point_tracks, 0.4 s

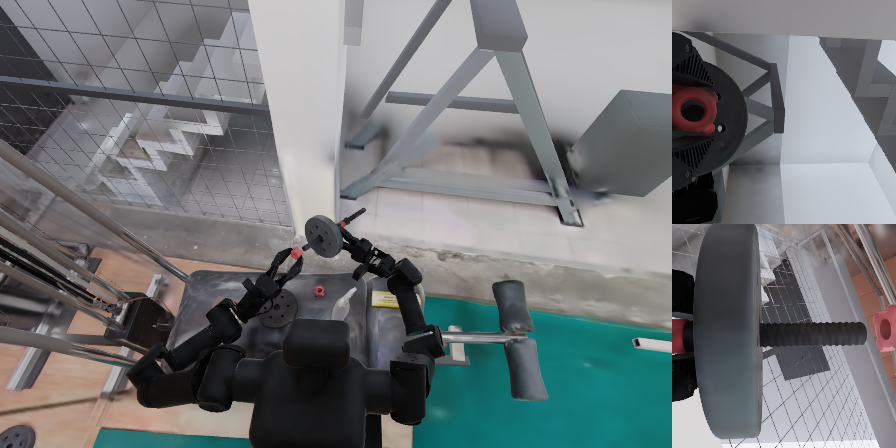R -21 33 1301, -83 -48 29, 22 -75 -62, 30. L -146 111 1172, 61 -73 29, 78 53 -33, 45. Camera 1400, 2 -55 -84
0: (356.0, 247.2, 1.267)
1: (329.4, 236.7, 1.317)
2: (332.0, 227.5, 1.286)
10: (273.3, 280.8, 1.136)
11: (302.4, 259.8, 1.161)
12: (289.0, 249.8, 1.182)

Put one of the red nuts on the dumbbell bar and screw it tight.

0: (356.0, 247.1, 1.266)
1: (329.8, 235.6, 1.313)
2: (331.8, 228.4, 1.288)
10: (277.0, 279.0, 1.144)
11: (300.7, 254.4, 1.176)
12: (296.6, 251.4, 1.183)
